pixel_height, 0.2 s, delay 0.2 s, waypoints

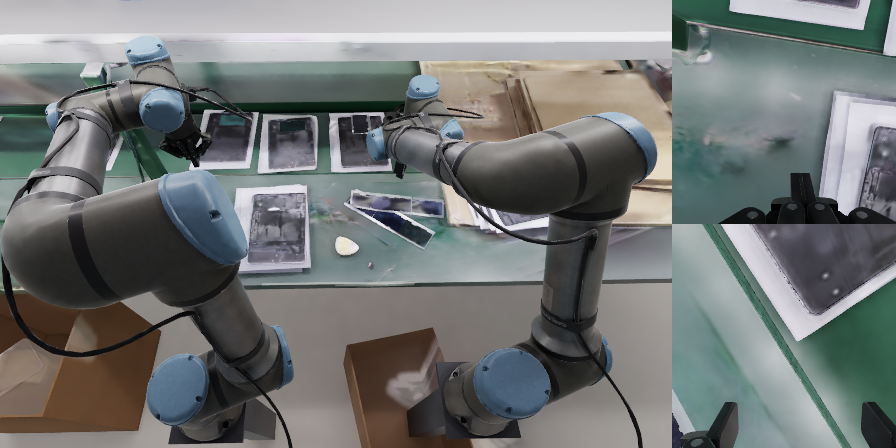R 213 901 778, 0 100 5, 51 -4 86, 81. L -370 734 656, 0 100 0, 98 0 18, 1. Camera 941, -1 85 53, 100 1 0

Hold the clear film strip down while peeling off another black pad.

R424195028495463499500 L196162207500500500499
